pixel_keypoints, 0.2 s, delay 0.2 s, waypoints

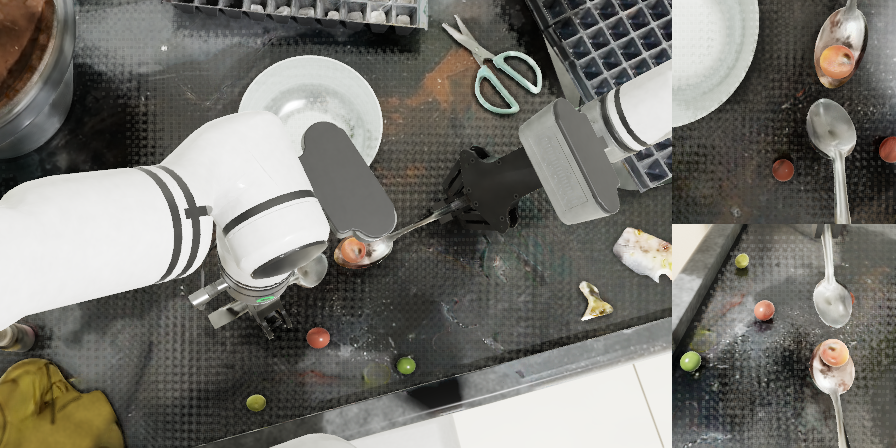R 115 -15 840, -63 35 69, -45 -89 5, 10. L -80 72 779, -13 25 96, 53 83 -15, 13. Camera 873, 2 -20 -98

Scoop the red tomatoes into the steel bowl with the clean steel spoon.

R710405499618488495610462494 L414577485417625488407599486
